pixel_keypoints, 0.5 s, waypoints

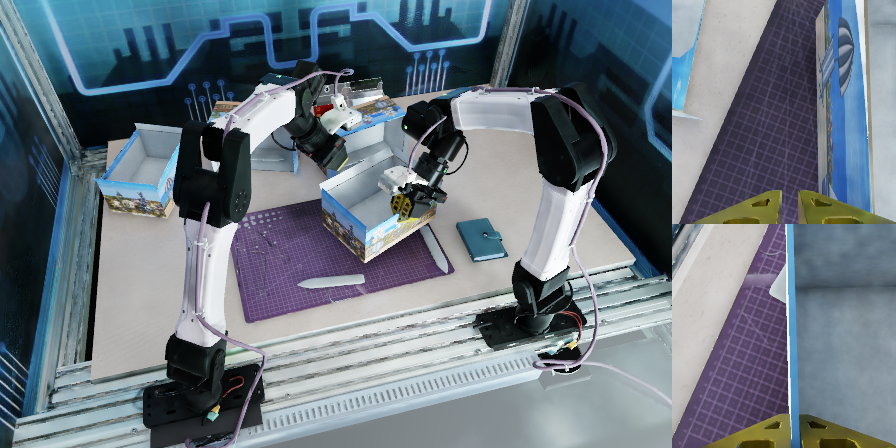R 128 -12 1029, -46 82 33, -62 -57 54, 2. L 1 -127 1089, 46 41 78, 62 48 -62, 8. Camera 856, -1 -68 -73

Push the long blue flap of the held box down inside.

R596414501567495502562488499 L471362502514423482487397518
